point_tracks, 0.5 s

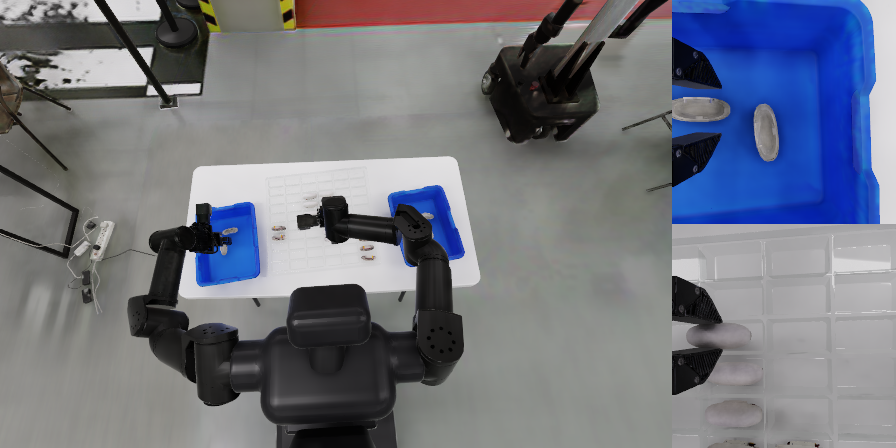R -8 52 1336, 1 36 93, -9 -93 36, 22. L -454 74 1347, -2 12 99, 99 -11 4, 40. Camera 1328, 0 -37 -93
0: (333.5, 226.4, 1.224)
1: (334.5, 242.3, 1.328)
2: (333.6, 232.2, 1.343)
10: (211.7, 240.5, 1.228)
11: (229.6, 241.8, 1.348)
12: (214.4, 243.5, 1.346)

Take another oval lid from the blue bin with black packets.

0: (332.9, 226.4, 1.224)
1: (333.7, 239.6, 1.332)
2: (333.2, 234.9, 1.339)
10: (211.7, 240.2, 1.229)
11: (229.7, 241.5, 1.349)
12: (214.3, 243.3, 1.347)
